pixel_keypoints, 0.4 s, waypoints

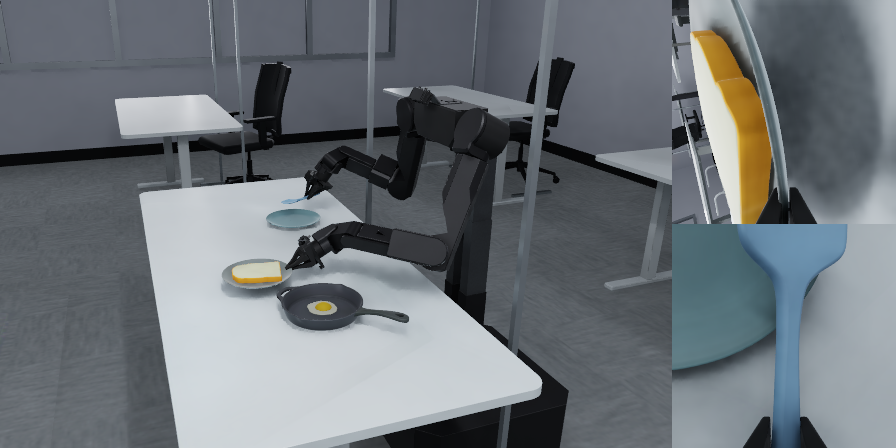R -111 -111 2437, -57 77 29, -68 -64 36, 13. L -140 130 1841, -83 54 -17, 42 78 46, 3. Camera 796, 0 -94 -34

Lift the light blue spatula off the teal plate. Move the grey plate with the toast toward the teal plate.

R489423500474461501471457499 L488530500455565499453559502
